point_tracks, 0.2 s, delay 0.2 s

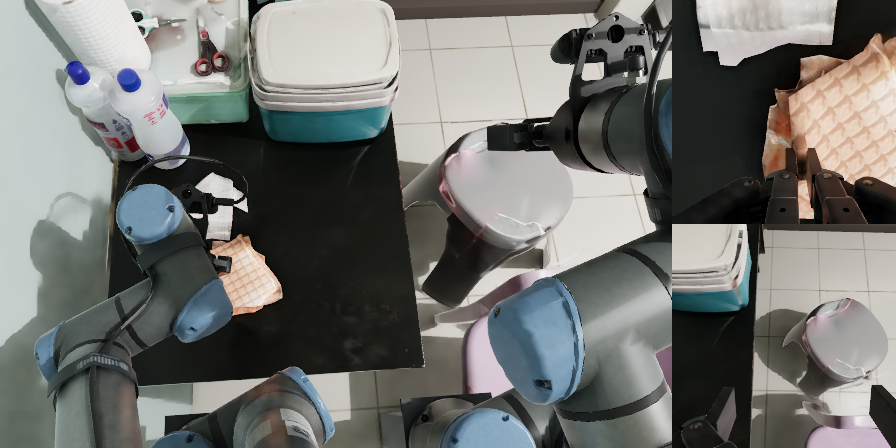R 240 -109 633, -5 -16 99, 100 -9 4, 88. L -237 88 931, -2 33 94, 100 7 0, 8. Camera 972, 3 -33 -94
0: (587.1, 132.1, 0.515)
1: (491.0, 136.9, 0.631)
2: (578.6, 129.5, 0.635)
10: (185.6, 255.4, 0.818)
11: (210.4, 274.4, 0.931)
12: (194.4, 273.3, 0.931)

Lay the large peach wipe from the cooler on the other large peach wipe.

10: (183.5, 254.2, 0.814)
11: (220.1, 274.1, 0.928)
12: (181.1, 271.5, 0.927)
